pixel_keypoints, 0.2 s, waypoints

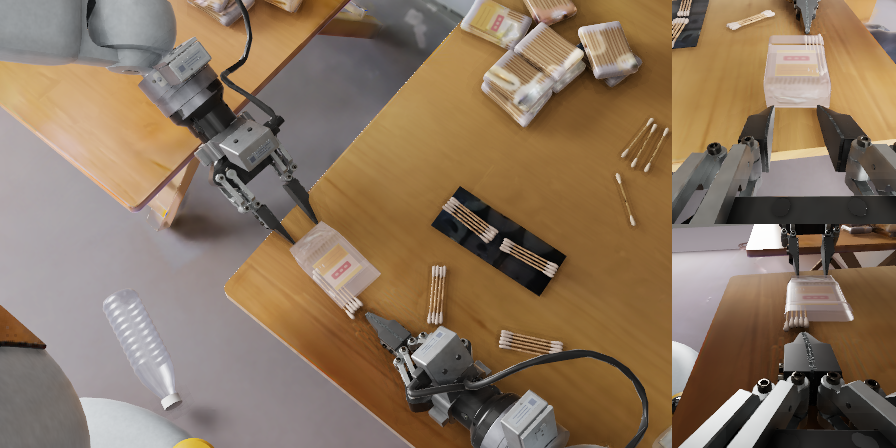R 40 106 1004, -67 -51 53, 71 -65 28, 1. L -42 3 1045, 62 76 21, -71 65 -27, 37. Camera 974, 0 -38 -92

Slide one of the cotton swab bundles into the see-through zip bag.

R609735501523648501539625502 L398384500447525501480482499
